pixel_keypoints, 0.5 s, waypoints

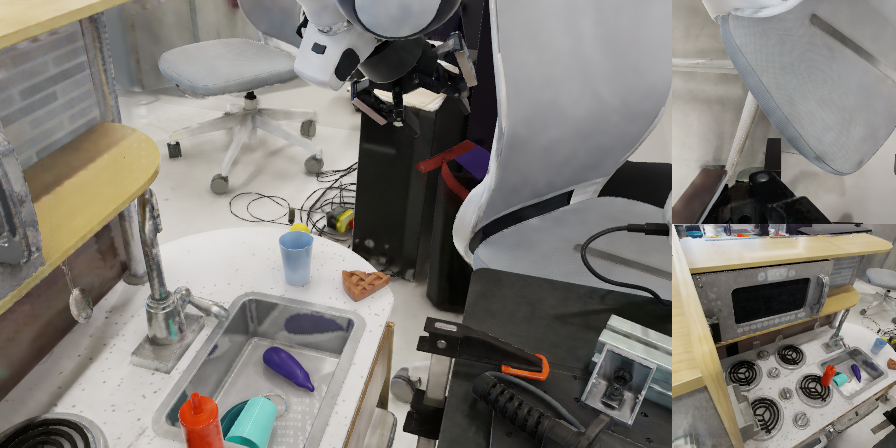R 127 -135 743, 55 41 72, 83 -30 -47, 64. Camera 533, 0 -84 -54

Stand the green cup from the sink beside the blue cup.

R520245504543353502600316505
